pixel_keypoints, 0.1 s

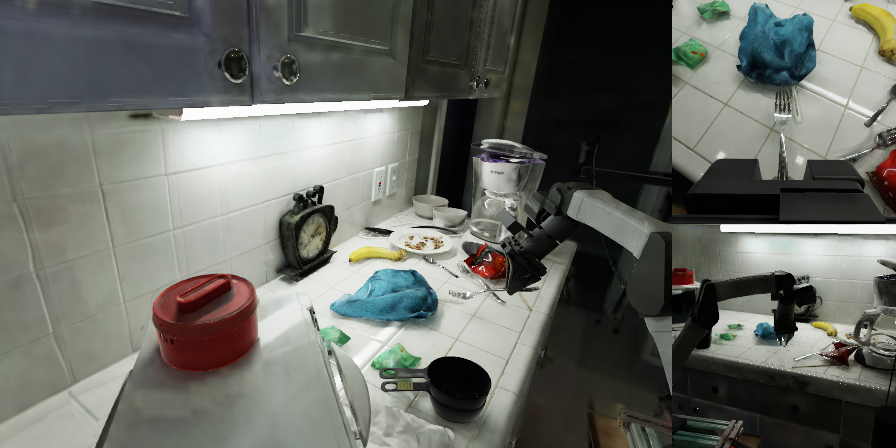R 409 152 872, -63 70 35, 15 -33 93, 12. Camera 507, 3 -93 -36

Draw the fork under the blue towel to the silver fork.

R716546502675600509673594496
